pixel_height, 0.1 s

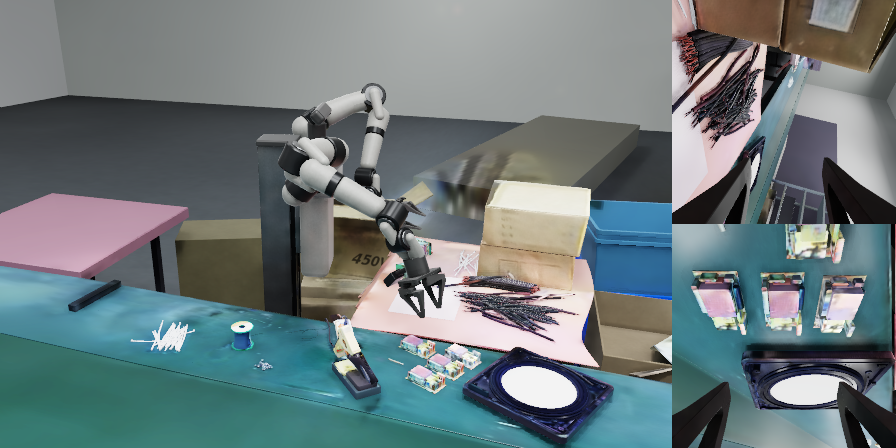R 232 711 1333, 30 91 -28, 70 -1 71, 66. L 276 668 1856, 87 21 -45, 25 -97 4, 44. Base. Camera 863, 0 34 94, 100 0 0

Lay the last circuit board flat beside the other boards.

done
